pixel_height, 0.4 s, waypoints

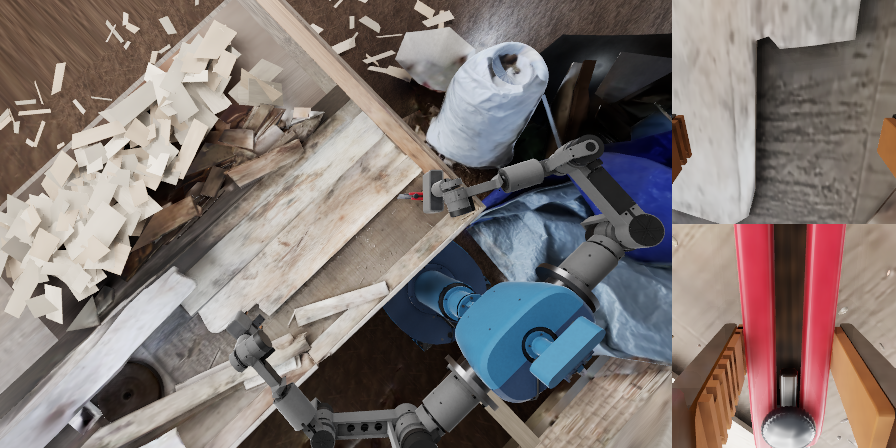R 324 1257 153, -1 100 0, 0 0 -100, 29. L -291 1201 -291, -12 99 12, 68 17 -72, 67. Camera 1306, 0 100 4, 100 0 0

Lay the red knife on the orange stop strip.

R434184043500553500486 L253321105500500500501
